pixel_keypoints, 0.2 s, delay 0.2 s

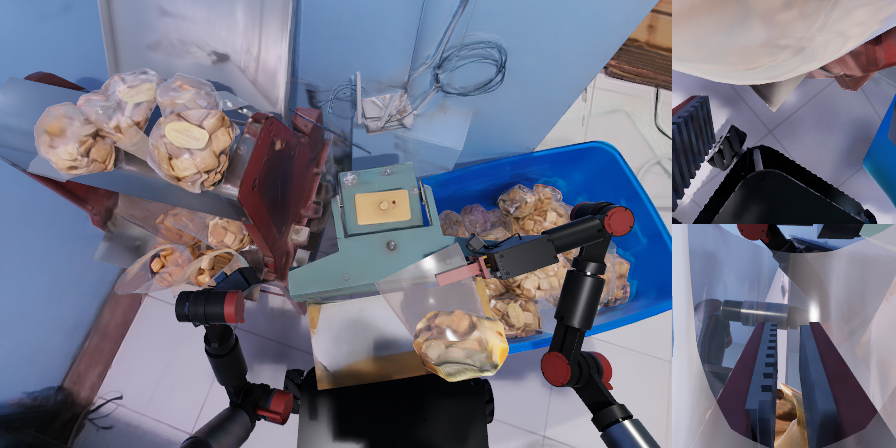R 183 91 678, -94 33 7, 9 5 100, 8. L -222 157 948, 7 7 99, 80 -60 -1, 70. Camera 895, -3 -35 -94

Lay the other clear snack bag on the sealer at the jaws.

R669558494600597532600593522 L389607500422582500391616500
